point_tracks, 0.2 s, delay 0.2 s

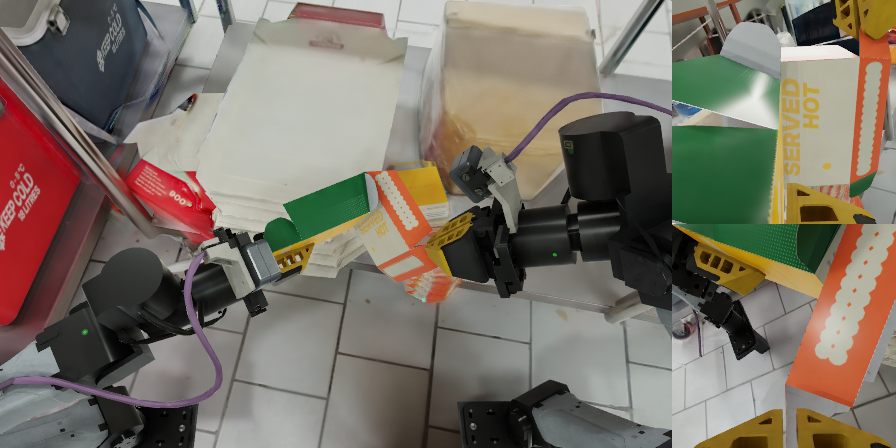R 109 25 510, -83 12 54, 38 -57 72, 1. L -38 24 548, 89 -40 21, 43 89 -12, 1. Camera 875, 0 -43 -90
0: (557.9, 235.3, 0.445)
1: (434.9, 253.6, 0.503)
2: (439.4, 241.6, 0.518)
10: (205.1, 289.1, 0.524)
11: (307.2, 252.9, 0.547)
12: (299.4, 236.3, 0.550)

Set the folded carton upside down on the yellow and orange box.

0: (558.8, 238.3, 0.446)
1: (435.8, 255.7, 0.503)
2: (440.0, 244.2, 0.518)
10: (205.3, 289.0, 0.523)
11: (307.0, 251.9, 0.547)
12: (299.7, 236.4, 0.549)
